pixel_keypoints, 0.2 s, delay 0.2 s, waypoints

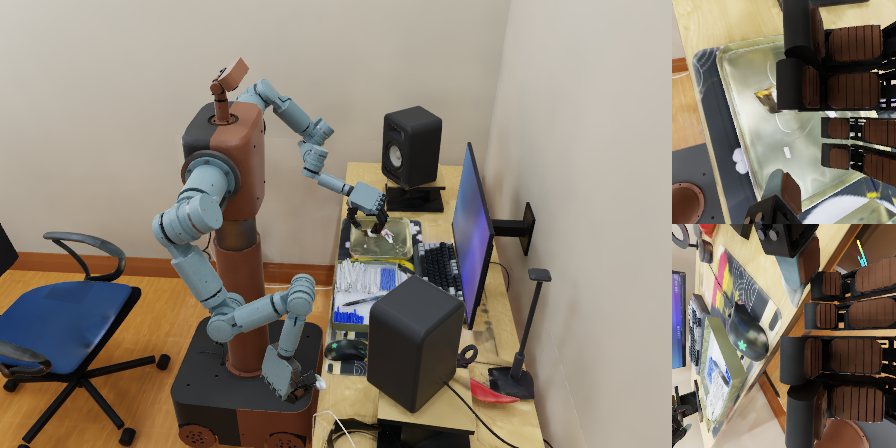R -65 426 1590, 78 2 63, 52 -58 -63, 5, tips -68 -83 96, -69 -98 103, -44 -101 96, -14 -82 62, 5 -92 53. L 110 14 2091, -20 73 66, 98 13 16, 36, tips -73 78 105, -75 123 111, -52 133 110, -12 82 60, 8 92 54. Camera 1272, 0 -83 -56

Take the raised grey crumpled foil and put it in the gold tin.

R439746500475737498477734502t500500500i500500500m500500500r500500499l500500500 L539468500539508501522505499t500501499i500500500m500500500r500500499l500500499
